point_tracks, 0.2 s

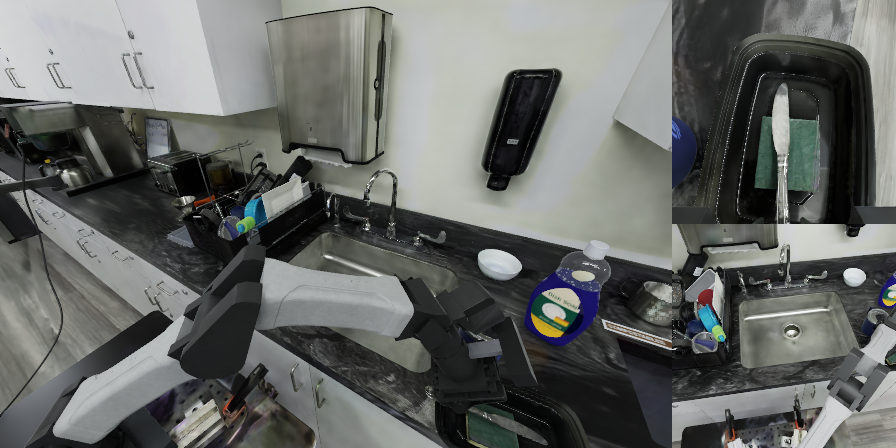R 217 314 455, 58 77 26, -28 49 -82, 30. Camera 721, -3 -85 -52
0: (424.3, 356.2, 0.423)
1: (455.2, 384.6, 0.475)
2: (458.3, 414.3, 0.434)

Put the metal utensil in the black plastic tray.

0: (424.3, 356.7, 0.424)
1: (454.4, 385.3, 0.477)
2: (457.4, 414.8, 0.435)
